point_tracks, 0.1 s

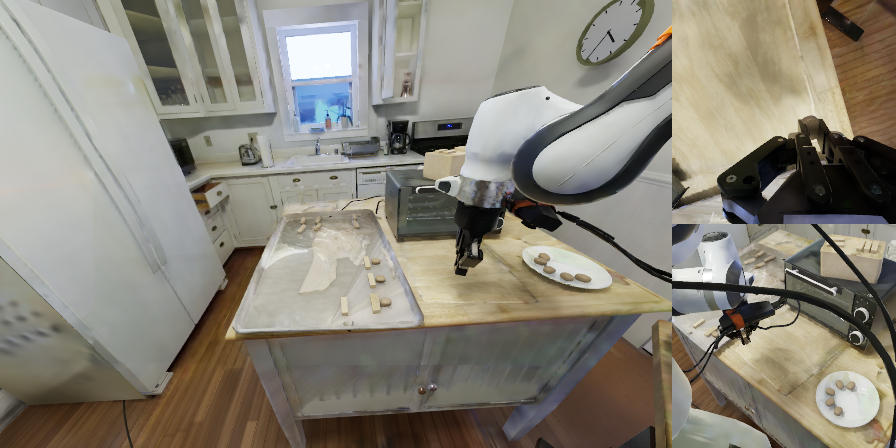R 289 101 480, 5 88 48, -33 47 -82, 15. Camera 428, -7 -88 -47
0: (474.3, 222.1, 0.422)
1: (459.3, 262.9, 0.494)
2: (461.7, 272.6, 0.466)

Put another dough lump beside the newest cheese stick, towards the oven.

0: (444.5, 226.9, 0.429)
1: (434.9, 269.0, 0.493)
2: (436.2, 274.7, 0.477)
